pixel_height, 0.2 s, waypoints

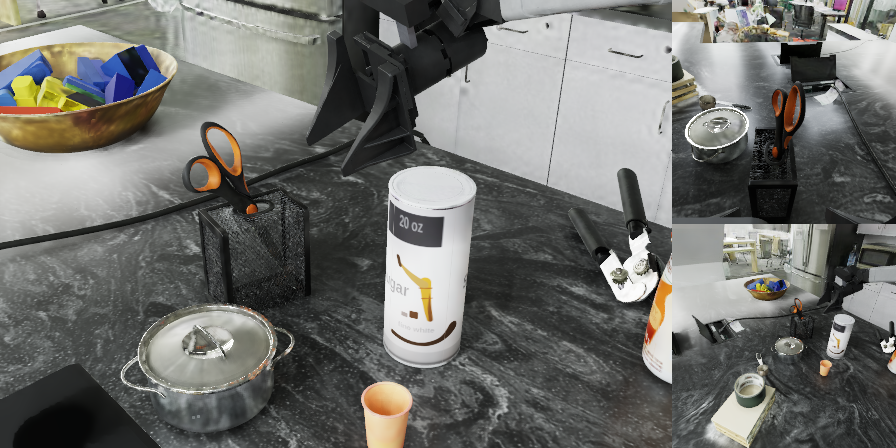R -3 340 738, -83 33 -45, -50 -8 86, 73. Camera 488, 0 50 86, 100 0 0

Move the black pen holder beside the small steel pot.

R331165134497498499500
